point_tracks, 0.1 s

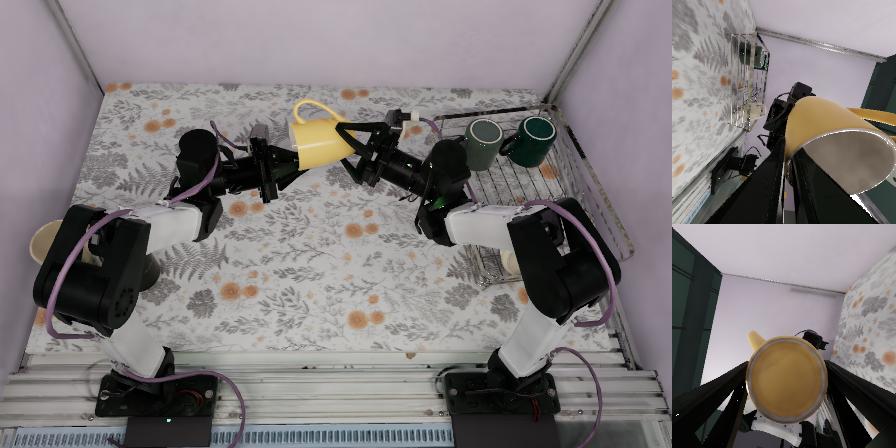R 8 -144 852, -89 -45 3, -12 30 95, 70. L -52 -110 869, 96 -22 19, -1 -67 -75, 8. Camera 939, 4 -51 -86
0: (403.8, 171.0, 0.847)
1: (344.2, 127.0, 0.809)
2: (337.7, 151.5, 0.894)
10: (237.8, 175.4, 0.846)
11: (305.7, 155.1, 0.859)
12: (306.5, 167.1, 0.879)

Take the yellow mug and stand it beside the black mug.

0: (403.8, 171.0, 0.848)
1: (342.9, 132.1, 0.825)
2: (338.8, 147.2, 0.878)
10: (237.0, 174.7, 0.843)
11: (305.1, 155.7, 0.859)
12: (305.9, 164.9, 0.873)
